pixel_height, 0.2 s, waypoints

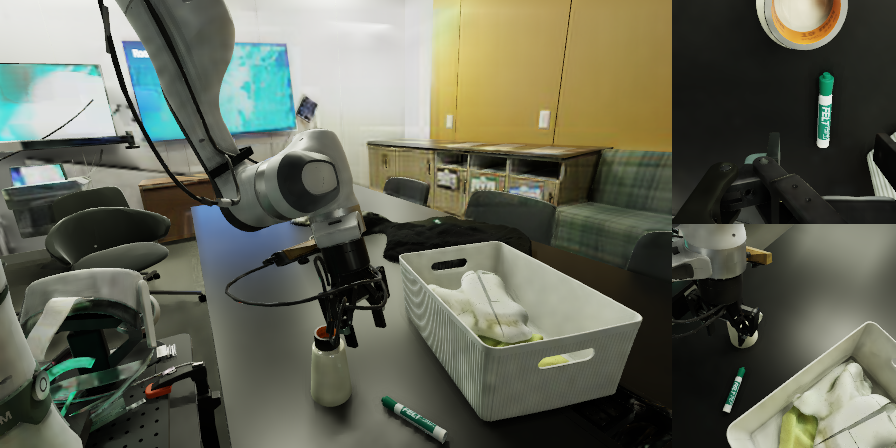R 33 352 480, 21 95 -23, 71 1 70, 70. Camera 508, -2 30 95, 100 6 0

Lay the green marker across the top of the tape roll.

R388341148511496511501
